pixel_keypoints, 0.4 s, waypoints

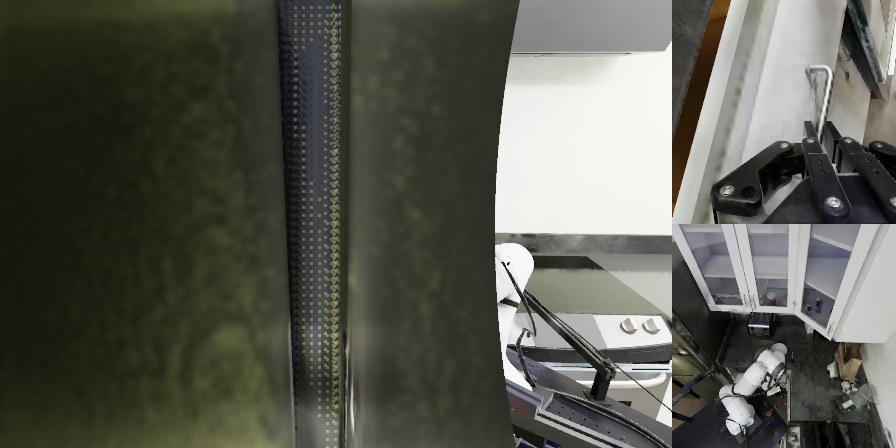R 184 486 1353, 47 45 76, 18 80 -58, 14. Camera 785, 0 -94 -34

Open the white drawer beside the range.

R540708458554724449556732452
